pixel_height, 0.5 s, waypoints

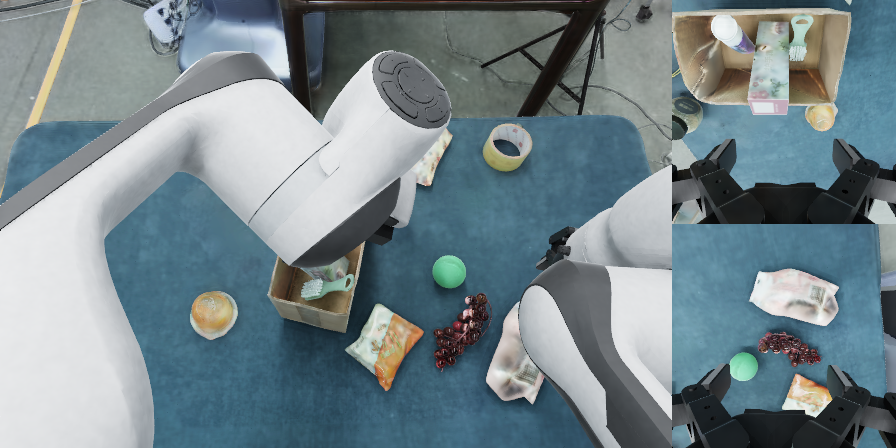R 286 613 148, 0 100 0, -23 0 -97, 85. L -55 568 243, -34 94 8, -22 0 -98, 85. Camera 867, 0 92 39, 100 0 0

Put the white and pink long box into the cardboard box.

R543298253500500500501 L296223302498501497499
